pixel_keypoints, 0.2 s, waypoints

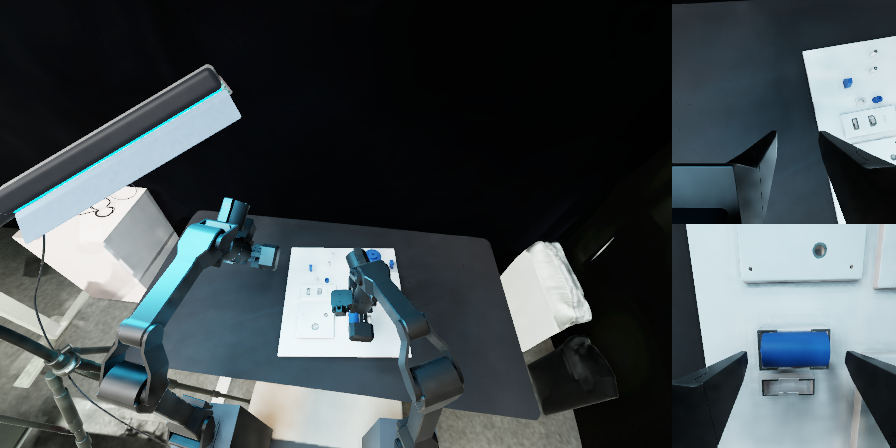R 57 271 830, -15 65 74, 2 -75 66, 75. L -231 91 781, 8 24 97, 98 14 -12, 32. Camera 861, 1 -66 -75

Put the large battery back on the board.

R528611504520665501519614507 L399539500425551501409547500
